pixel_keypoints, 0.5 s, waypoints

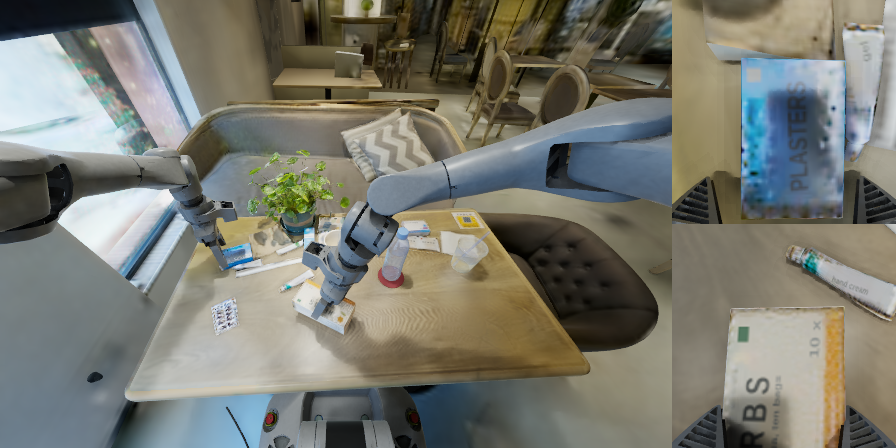R -36 219 641, -27 64 72, 45 -58 68, 78. L -397 104 811, 0 71 71, 39 65 -65, 93. Base. Camera 685, 0 -71 -70

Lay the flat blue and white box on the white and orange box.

R499598522480647522494608513 L376513509390567504388528512 B500500500
